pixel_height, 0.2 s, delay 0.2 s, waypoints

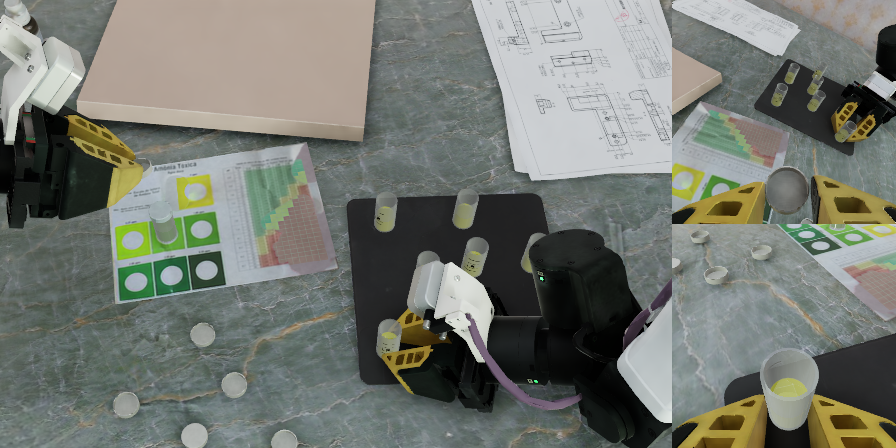R 62 697 327, -87 44 22, 25 0 97, 19. L -164 541 413, 89 39 23, 36 -31 -88, 22. Camera 711, 1 83 55, 100 -1 0

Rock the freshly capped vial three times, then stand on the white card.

R399347024499500500481 L172122199452510480478
